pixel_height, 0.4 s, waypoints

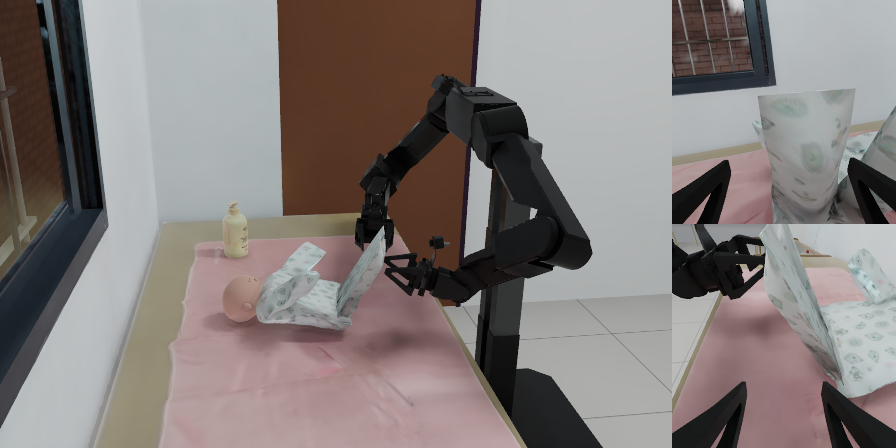R 104 699 1729, -4 26 -96, -100 -3 3, 59. L 126 652 1496, -95 -29 8, 5 10 99, 89. Camera 832, 0 34 94, 100 0 0

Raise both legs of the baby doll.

R377246132500500497501 L390268177498499499501
